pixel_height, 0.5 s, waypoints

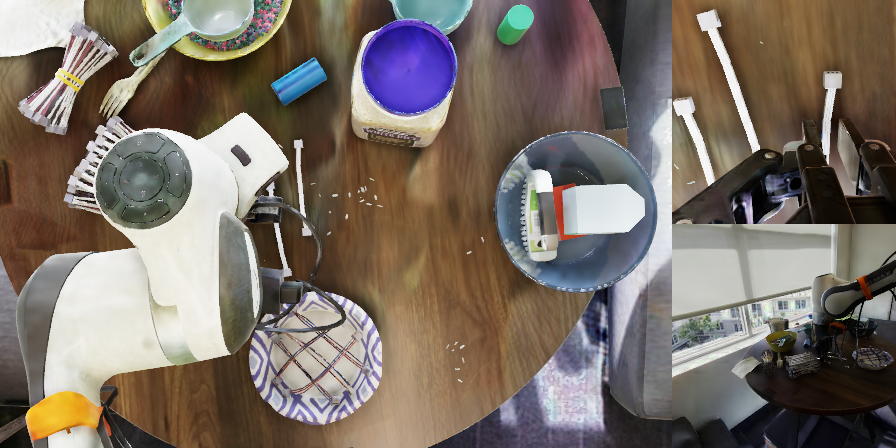R -145 833 55, 1 100 0, -100 1 6, 18. Camera 852, -3 100 5, 100 3 0

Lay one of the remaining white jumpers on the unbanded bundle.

R234213001500498500499
